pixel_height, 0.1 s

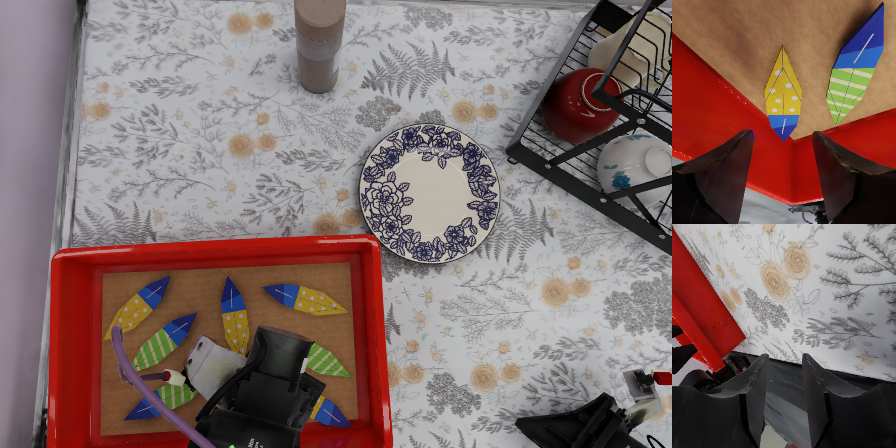R 303 668 -189, -53 72 45, 55 70 -47, 29. L -22 653 -154, -1 100 -1, 49 1 87, 49. Camera 723, 5 99 13, 100 -5 0

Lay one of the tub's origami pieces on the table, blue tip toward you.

R531425056500500500499 L296397054503501499501
